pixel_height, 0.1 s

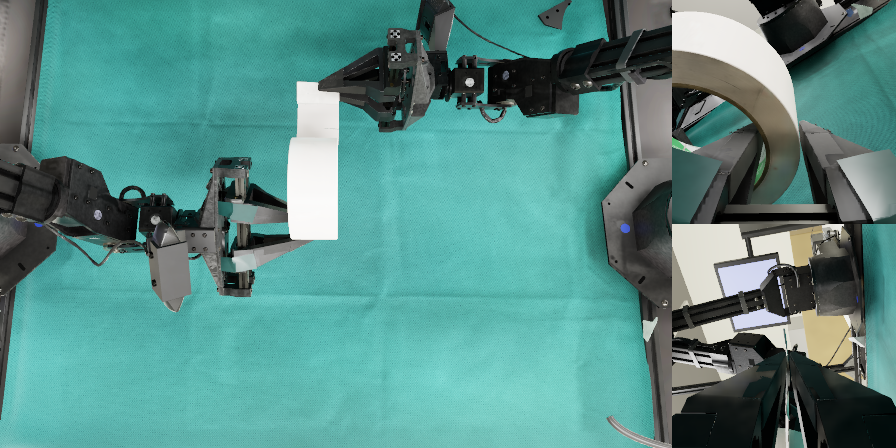R 5 661 302, -100 2 0, 2 99 -16, 1. L -20 650 126, 100 1 -1, -1 55 -83, 17. Camera 814, 2 98 20, 100 -2 0

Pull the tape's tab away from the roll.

R327084150499500500499 L306228164500500500483
